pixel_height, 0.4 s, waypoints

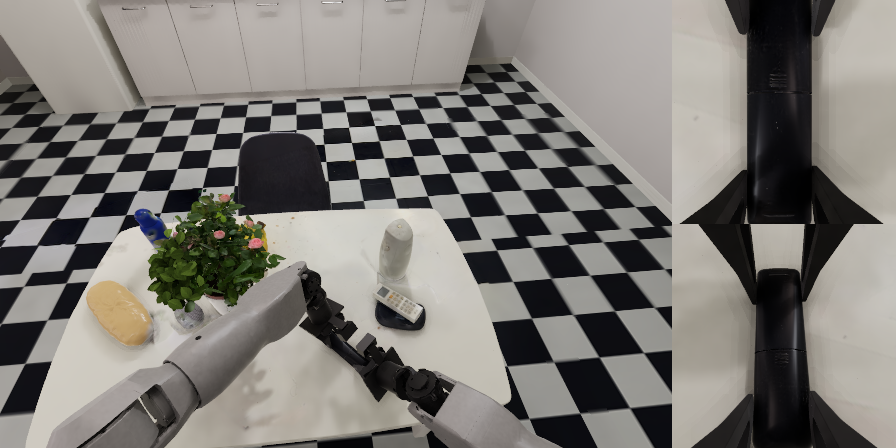R 61 840 283, -55 66 51, 68 -1 73, 34. L -10 849 346, 31 91 -28, -66 0 -75, 38. Base. Camera 862, 0 75 66, 100 0 0

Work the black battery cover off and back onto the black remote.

R366368022499499499521 L333338014500500500462 B500500500
